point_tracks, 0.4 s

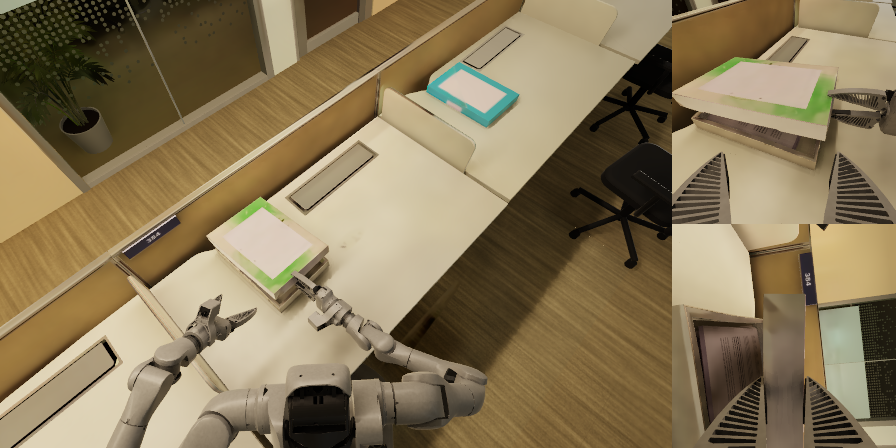R -147 201 1403, -75 -51 42, 0 -64 -77, 45. L -328 267 1267, 28 -25 93, 93 30 -20, 119. Camera 1452, -1 -52 -86
0: (320.0, 297.8, 1.352)
1: (296.8, 283.2, 1.428)
2: (295.3, 273.9, 1.378)
10: (216.9, 321.9, 1.155)
11: (256.0, 311.5, 1.253)
12: (219.2, 297.3, 1.281)

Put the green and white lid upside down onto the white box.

0: (319.8, 298.0, 1.362)
1: (296.5, 280.2, 1.421)
2: (295.9, 277.5, 1.405)
10: (216.8, 321.9, 1.155)
11: (256.2, 311.7, 1.253)
12: (219.1, 297.2, 1.281)
